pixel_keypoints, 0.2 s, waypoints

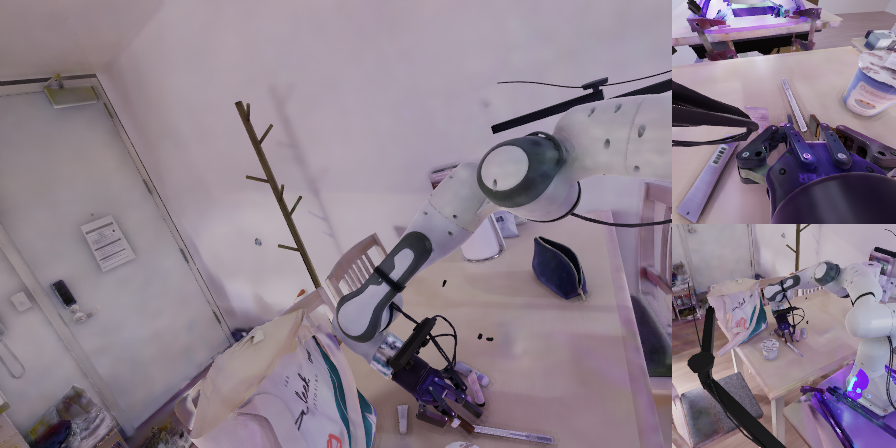R 267 384 672, 76 46 -46, -65 44 -62, 34. Camera 624, -36 -90 -23

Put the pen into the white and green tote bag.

R583735501642780500629816494
